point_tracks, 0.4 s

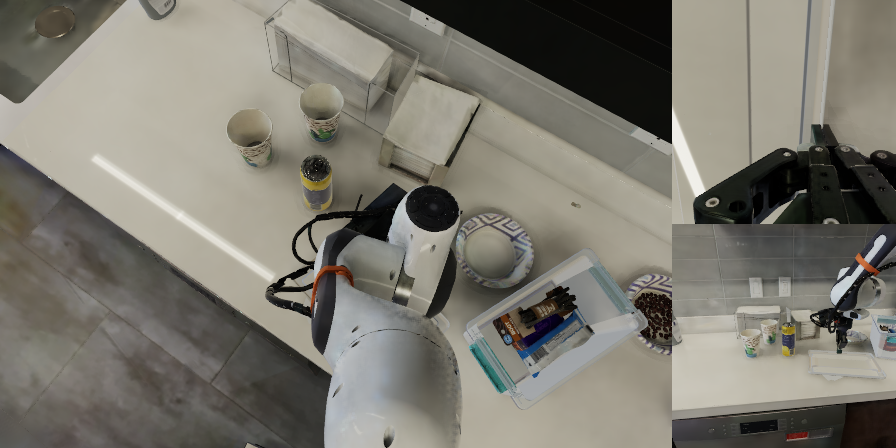R 125 92 955, 1 33 94, 74 -64 22, 2. Camera 959, 1 -33 -94
0: (409.3, 254.6, 0.842)
1: (396.8, 275.6, 0.953)
2: (405.1, 268.0, 0.958)

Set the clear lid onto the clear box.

0: (403.5, 230.5, 0.730)
1: (391.2, 258.5, 0.840)
2: (396.8, 248.7, 0.846)
